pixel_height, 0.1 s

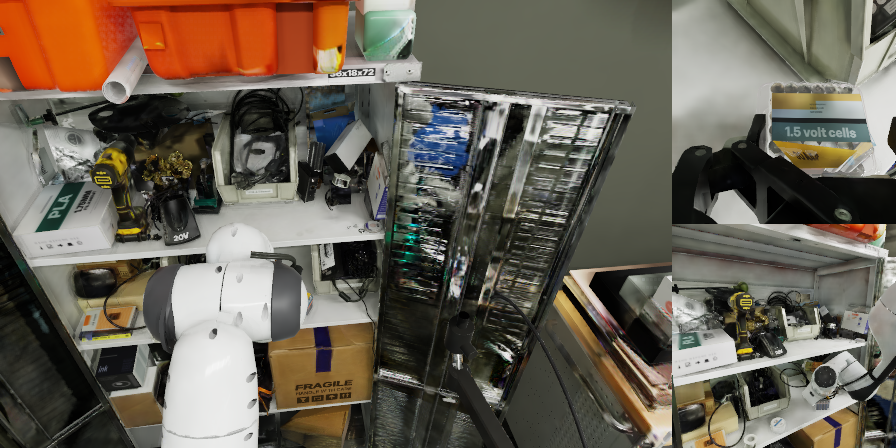R -127 927 892, 48 60 64, 81 -2 -59, 83. Camera 1011, 0 61 79, 100 0 0

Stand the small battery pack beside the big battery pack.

R293291075499499503501
